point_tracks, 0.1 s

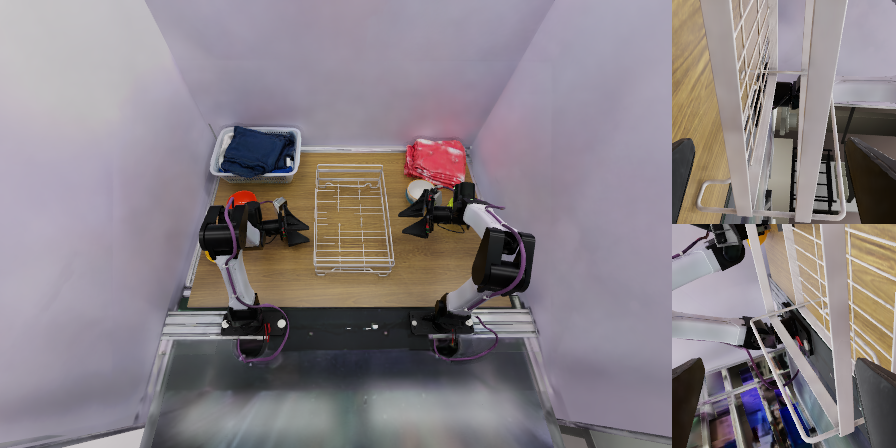R 227 -8 920, -90 -6 43, 31 61 73, 85. L -108 30 987, 98 -11 16, 8 -52 -85, 85. Camera 952, 1 -49 -87
0: (443.1, 223.8, 0.868)
1: (402.4, 211.3, 0.881)
2: (406.4, 230.8, 0.958)
10: (271.3, 236.5, 0.967)
11: (305.5, 224.7, 0.942)
12: (305.8, 239.4, 1.031)

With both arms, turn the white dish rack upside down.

0: (440.1, 229.8, 0.891)
1: (402.6, 215.1, 0.884)
2: (401.9, 232.5, 0.970)
10: (271.3, 236.5, 0.967)
11: (305.5, 224.8, 0.942)
12: (305.8, 239.5, 1.032)
